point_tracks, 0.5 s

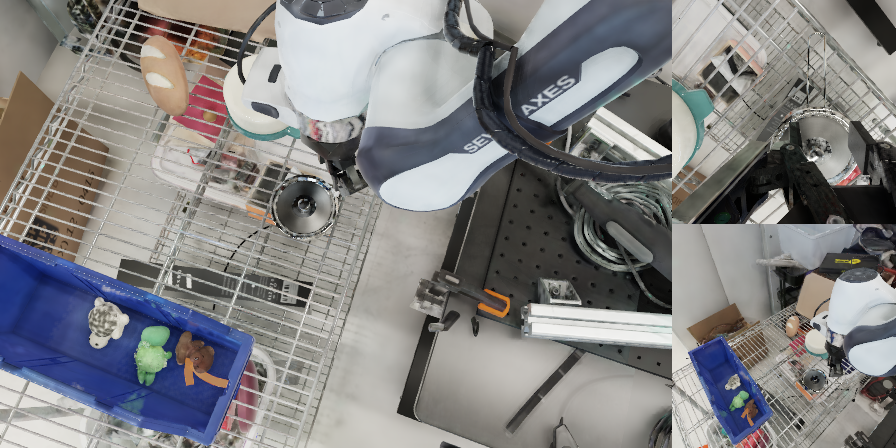R -3 -73 710, 1 29 96, 46 85 -26, 41. Camera 758, 0 -29 -96
0: (332.3, 128.0, 0.595)
1: (323.4, 151.3, 0.718)
2: (344.1, 188.5, 0.702)

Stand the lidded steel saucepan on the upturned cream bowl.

0: (346.2, 149.5, 0.666)
1: (335.3, 167.8, 0.789)
2: (354.0, 201.9, 0.773)
